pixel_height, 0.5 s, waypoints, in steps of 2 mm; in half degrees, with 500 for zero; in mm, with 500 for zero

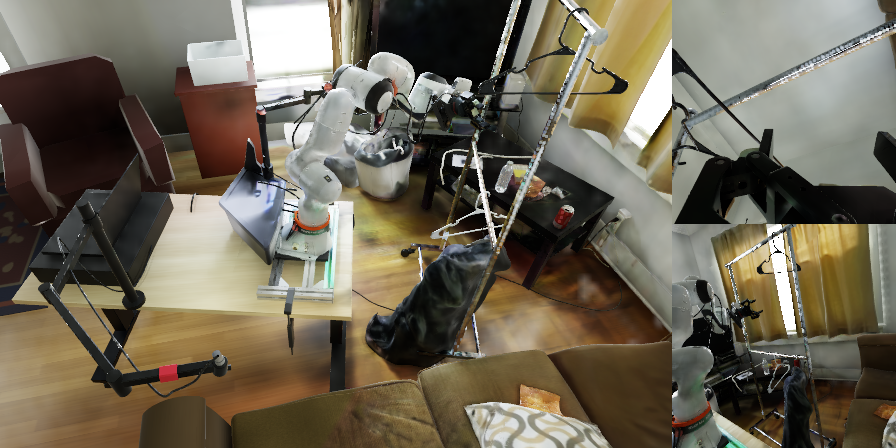R 515 744 1293, 32 -18 -93, 49 87 0, 80. Camera 1560, 0 70 72, 100 0 0

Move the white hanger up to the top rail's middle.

R466155309493487495499
